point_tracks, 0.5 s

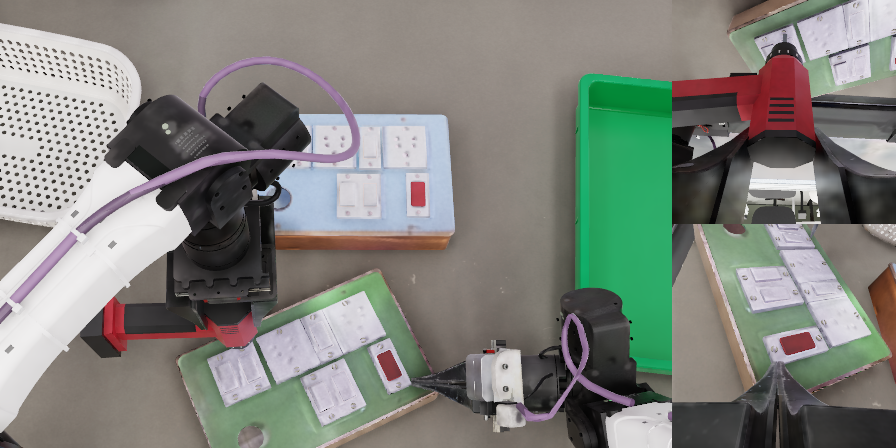R 93 169 908, -98 4 19, -2 -99 12, 0. L -101 80 791, -1 39 92, 100 -6 4, 44. Camera 962, 2 -39 -92
0: (537.3, 381.0, 0.885)
1: (423.0, 391.0, 0.907)
2: (422.4, 372.1, 0.909)
10: (213.0, 266.5, 0.681)
11: (262.8, 307.7, 0.793)
12: (194.3, 312.1, 0.790)

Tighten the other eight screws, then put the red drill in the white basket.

0: (541.7, 392.3, 0.893)
1: (428.8, 400.0, 0.922)
2: (428.7, 381.3, 0.925)
10: (209.4, 266.8, 0.677)
11: (237.8, 308.4, 0.789)
12: (216.3, 309.9, 0.788)
